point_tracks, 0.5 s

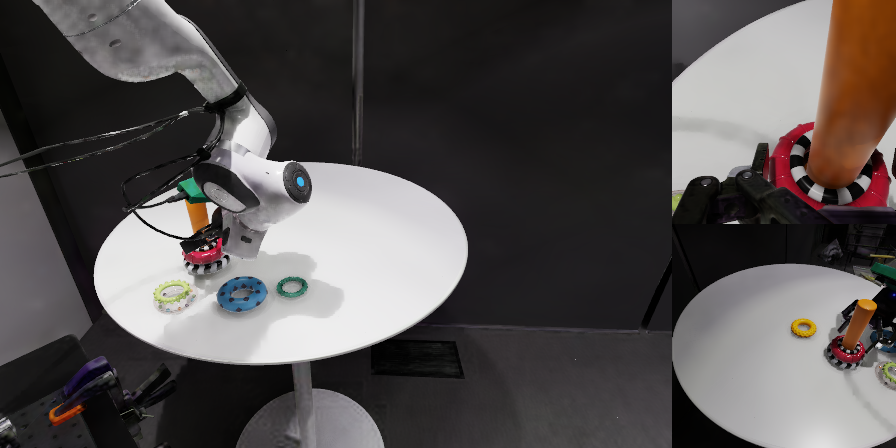R -290 32 855, -68 28 68, 56 -41 72, 88. Camera 518, -1 -87 -50
0: (229.4, 222.9, 0.774)
1: (181.2, 250.1, 0.816)
2: (221.1, 228.2, 0.894)

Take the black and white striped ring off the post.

0: (229.5, 224.6, 0.779)
1: (183.1, 250.5, 0.825)
2: (221.7, 229.4, 0.899)
